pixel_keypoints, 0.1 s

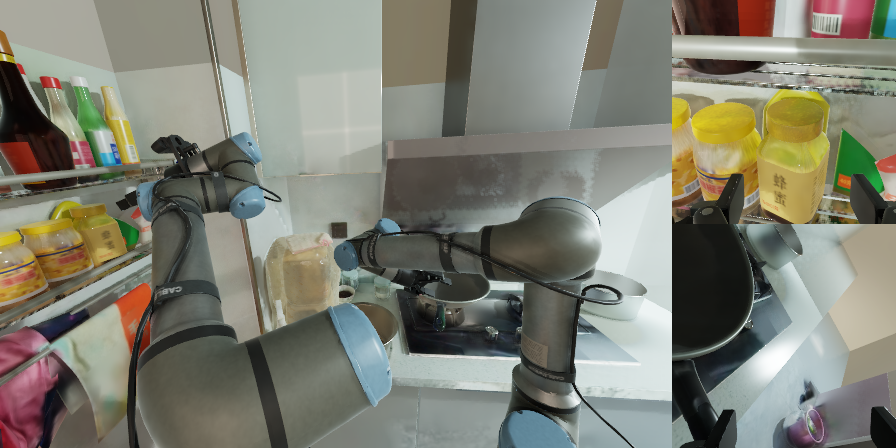R 354 216 814, 93 36 5, 27 -61 -74, 88. L -482 -52 583, -92 39 5, -7 -30 95, 71. Camera 757, -6 -95 -30

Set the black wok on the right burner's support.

R559593548589612530599594526 L343438500313462506283475494
